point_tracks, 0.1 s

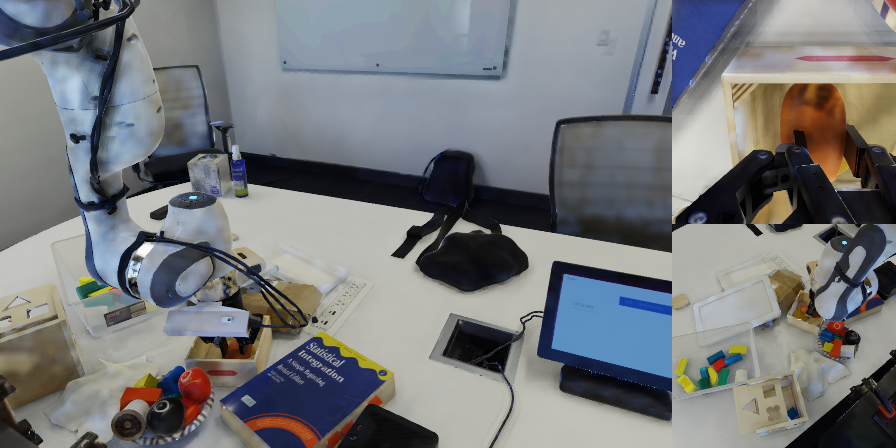R -197 245 871, 6 83 56, -100 1 9, 33. Camera 631, -3 -90 -44
0: (222.1, 305.6, 0.804)
1: (247.8, 350.7, 0.869)
2: (221.1, 350.2, 0.874)

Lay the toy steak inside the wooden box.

0: (227.0, 303.9, 0.807)
1: (257.2, 348.1, 0.872)
2: (222.8, 348.3, 0.878)
